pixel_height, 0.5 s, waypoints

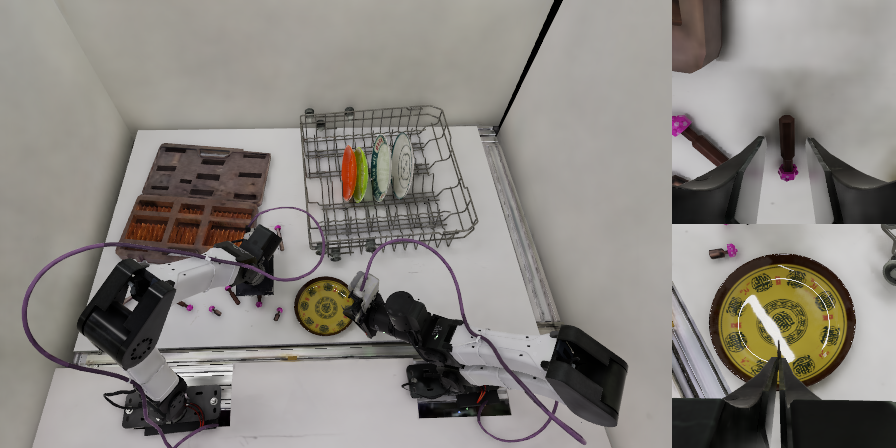R 45 920 333, -78 41 46, 51 0 86, 2. L -175 968 402, -2 94 33, 100 0 6, 35. Camera 984, 2 85 53, 100 -2 0

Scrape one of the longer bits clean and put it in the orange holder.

R348311064500500500498 L257291036495501501465
